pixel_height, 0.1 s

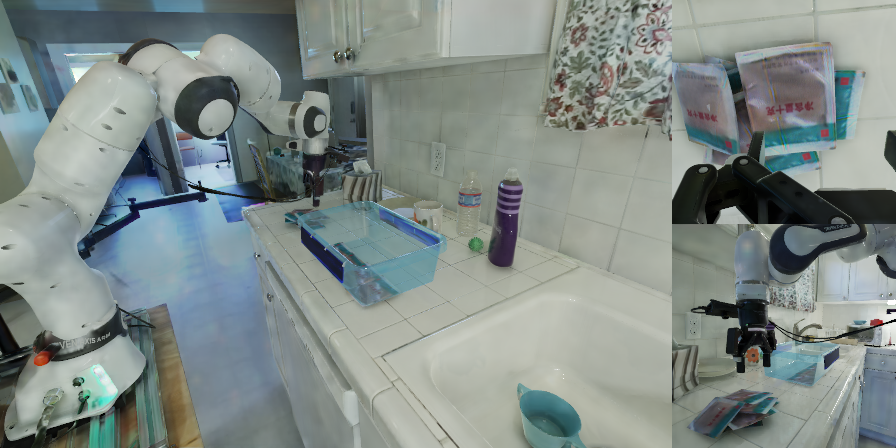R -107 350 1053, -14 99 2, 35 7 -94, 88. Camera 438, -3 38 92, 100 7 0

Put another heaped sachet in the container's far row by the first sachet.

R313204075503486502501
